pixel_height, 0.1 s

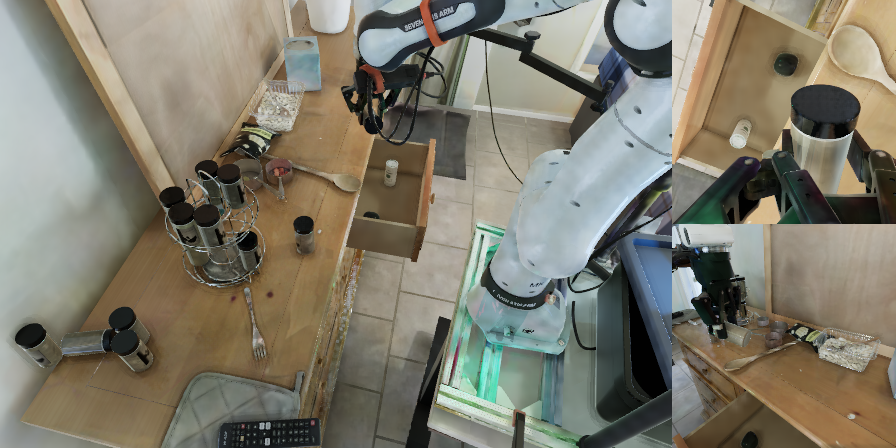R 82 614 847, 2 100 6, -98 4 -20, 43. Camera 1074, 0 77 64, 100 0 0

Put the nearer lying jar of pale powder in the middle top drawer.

R397113436496532508460
